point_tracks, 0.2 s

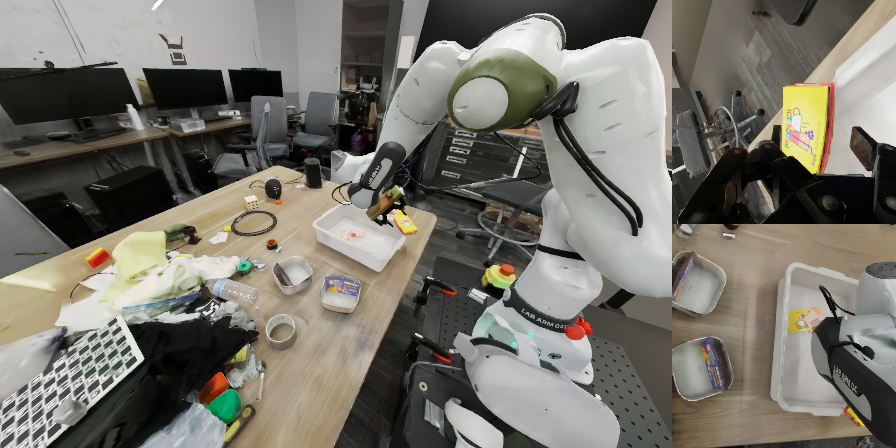R 253 -17 899, 68 55 49, -71 64 28, 63. Camera 657, 3 -81 -59
0: (380.9, 202.3, 0.841)
1: (406.3, 213.1, 0.888)
2: (390.2, 226.2, 0.911)

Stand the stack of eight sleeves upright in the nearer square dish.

0: (369.8, 208.0, 0.867)
1: (399.8, 208.4, 0.891)
2: (388.7, 224.2, 0.930)
